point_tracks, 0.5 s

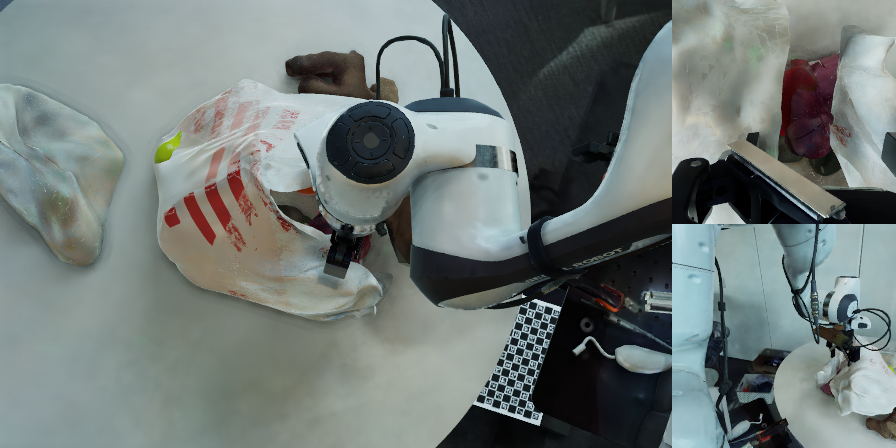R 18 1 865, -3 19 98, -29 94 -19, 88. Camera 1045, 0 -18 -98
0: (355.5, 204.5, 0.748)
1: (362.0, 185.9, 0.876)
2: (338.1, 264.5, 0.855)

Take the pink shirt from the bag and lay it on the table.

0: (336.2, 208.6, 0.761)
1: (343.6, 187.8, 0.889)
2: (319.8, 265.4, 0.870)
